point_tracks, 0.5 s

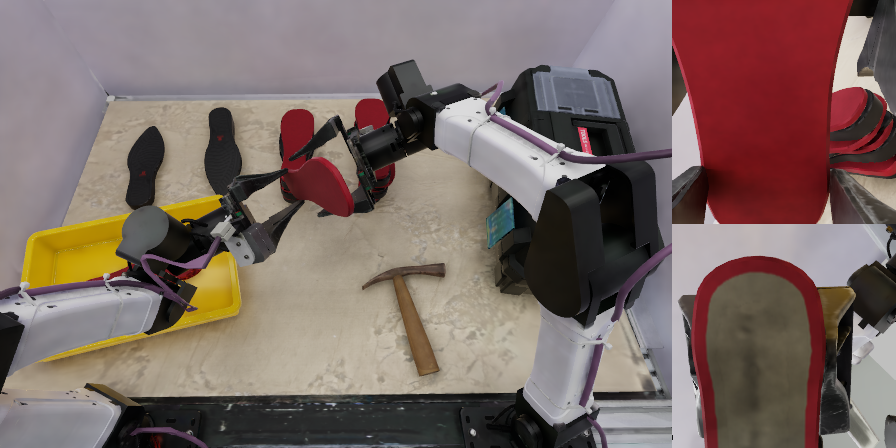R -36 -61 564, -90 38 20, 42 86 29, 90. L -71 -53 572, 87 -48 11, 43 85 31, 49. Camera 694, 0 -49 -87
0: (386.3, 150.3, 0.540)
1: (295.2, 150.1, 0.548)
2: (327.6, 215.1, 0.580)
10: (217.7, 226.8, 0.559)
11: (299.4, 208.8, 0.582)
12: (278.4, 168.9, 0.561)

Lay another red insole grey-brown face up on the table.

0: (386.1, 149.0, 0.529)
1: (292.9, 148.6, 0.535)
2: (326.1, 215.4, 0.568)
10: (217.9, 226.7, 0.560)
11: (293.6, 197.4, 0.577)
12: (284.9, 180.9, 0.568)
